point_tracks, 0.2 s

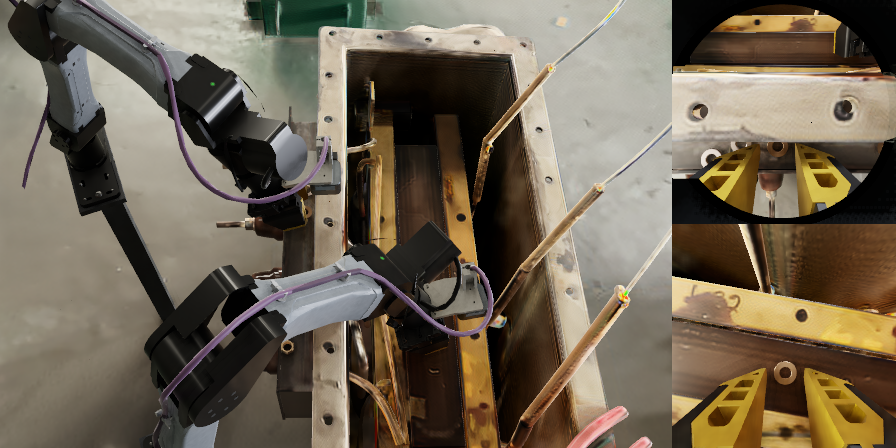R 143 151 1036, 44 39 81, 18 84 -51, 33. L -52 -25 1027, 47 45 76, 0 86 -51, 32. Camera 1702, 0 -51 -86
0: (403.4, 301.1, 0.939)
1: (428.5, 309.7, 1.049)
2: (437.4, 342.3, 1.023)
10: (255.1, 164.9, 0.936)
11: (300.4, 222.2, 1.014)
12: (301.2, 192.0, 1.041)

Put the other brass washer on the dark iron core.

0: (403.4, 301.1, 0.939)
1: (428.5, 309.7, 1.049)
2: (437.4, 342.4, 1.022)
10: (255.4, 166.4, 0.938)
11: (300.0, 223.9, 1.016)
12: (300.8, 193.0, 1.044)
